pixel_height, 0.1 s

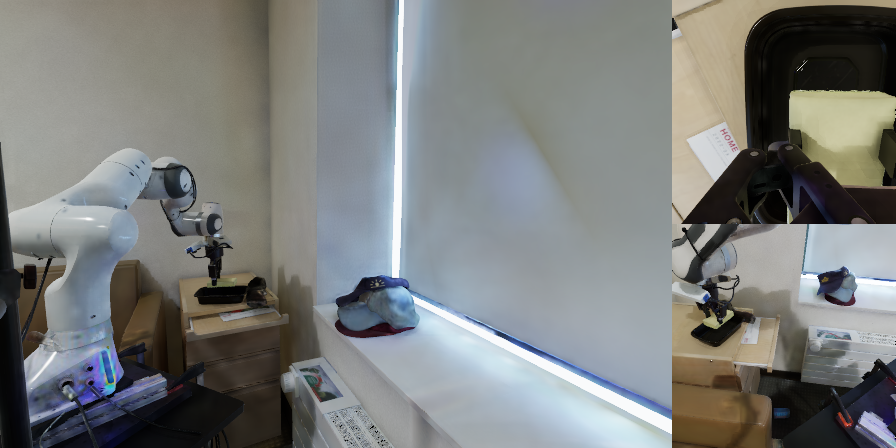R -527 436 1467, 0 100 3, -10 -3 99, 57. Camera 524, 0 12 99, 100 -1 0

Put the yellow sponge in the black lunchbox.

R216287061500500500460
